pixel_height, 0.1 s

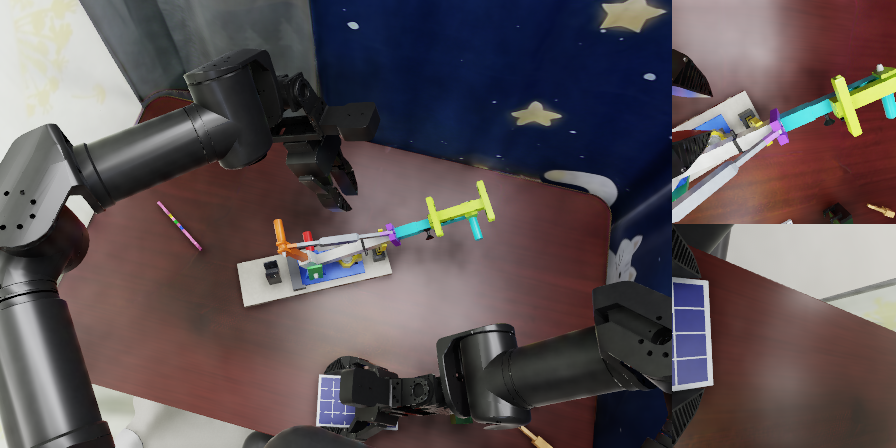R -19 959 40, -71 70 -2, 6 8 100, 84. L 16 815 359, 41 86 -29, -31 -16 -94, 28. Camera 969, 0 93 36, 100 0 0

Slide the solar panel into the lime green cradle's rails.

R326399019500500500459 L345198154500500500501
